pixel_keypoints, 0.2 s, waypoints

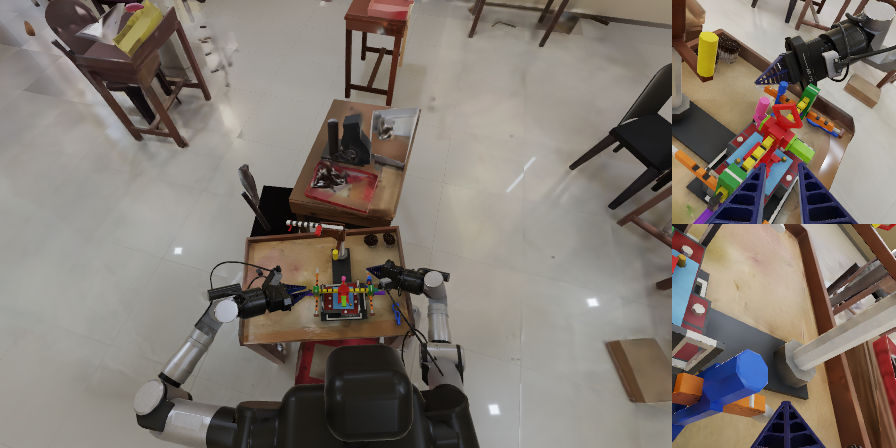R 133 188 1304, -85 -13 51, 0 -97 -24, 0. L -106 228 1088, 85 -15 51, 51 49 -70, 22. Camera 1338, -2 -50 -87

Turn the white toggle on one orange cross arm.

R559577503532571503532564503 L437612500473606497466591503
